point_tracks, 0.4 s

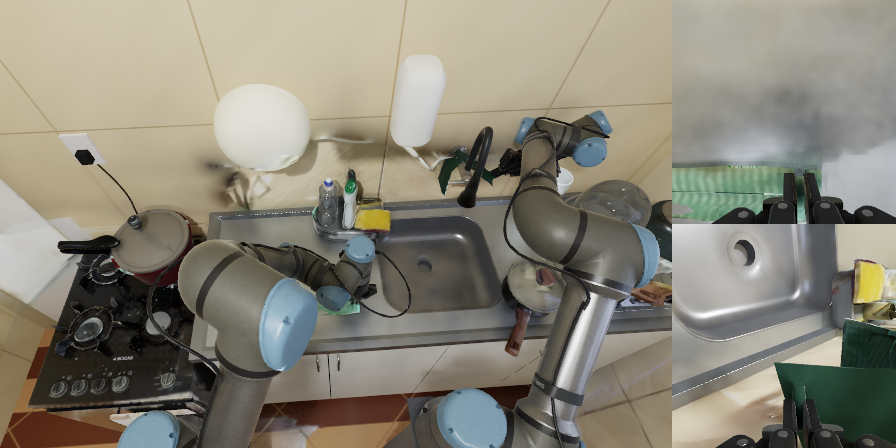R 526 -167 1242, -68 37 63, -73 -43 -53, 8. L 58 241 1196, 0 57 82, 100 -5 4, 8. Camera 1146, 0 -57 -82
0: (532.8, 155.3, 1.166)
1: (498.1, 175.3, 1.249)
2: (493.8, 171.0, 1.234)
10: (356.0, 283.5, 1.097)
11: (358.8, 299.8, 1.196)
12: (349.9, 300.4, 1.195)

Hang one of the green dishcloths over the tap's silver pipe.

0: (518.8, 164.3, 1.196)
1: (485.0, 182.5, 1.275)
2: (481.9, 179.5, 1.264)
10: (357.9, 283.9, 1.100)
11: (359.3, 300.3, 1.199)
12: (353.0, 300.7, 1.199)
